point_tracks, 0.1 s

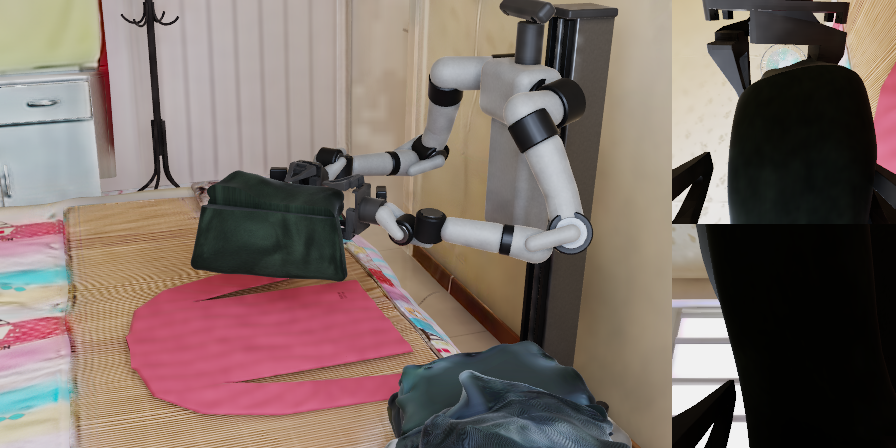R -105 -71 1903, -48 31 -82, 0 93 36, 57. L -18 -48 1862, -88 -18 44, 0 93 38, 87. Camera 910, 0 -93 -36
0: (316.4, 178.6, 2.001)
1: (289.7, 176.5, 1.889)
2: (290.2, 208.7, 1.917)
10: (376.5, 211.6, 1.809)
11: (328.1, 224.7, 1.882)
12: (327.9, 179.6, 1.842)

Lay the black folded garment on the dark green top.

0: (316.6, 178.7, 2.001)
1: (289.9, 185.1, 1.896)
2: (290.2, 200.5, 1.910)
10: (373.4, 211.0, 1.811)
11: (324.9, 224.1, 1.884)
12: (324.8, 178.7, 1.843)
